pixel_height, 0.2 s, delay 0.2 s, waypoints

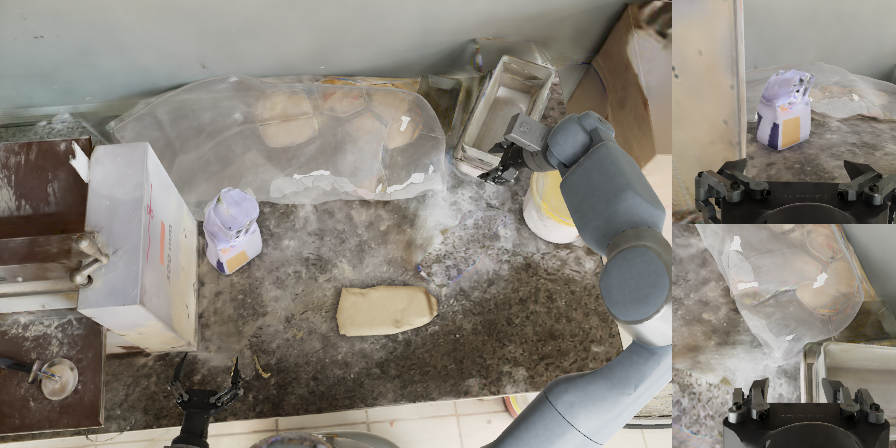R 302 1057 584, -27 89 36, 43 -22 88, 58. L -266 1166 210, 9 24 97, 100 -2 -9, 103. Camera 1272, -1 92 39, 100 1 0

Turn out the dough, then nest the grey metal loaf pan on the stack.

R484169216499500500501
